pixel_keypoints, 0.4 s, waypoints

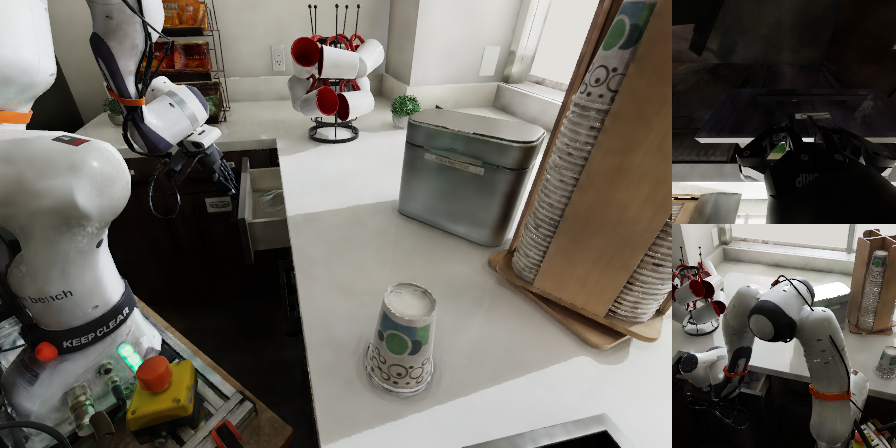R -298 -92 985, 42 71 57, -19 -54 82, 30. Camera 407, 0 -83 -55

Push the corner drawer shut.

R400403519424456522424446514
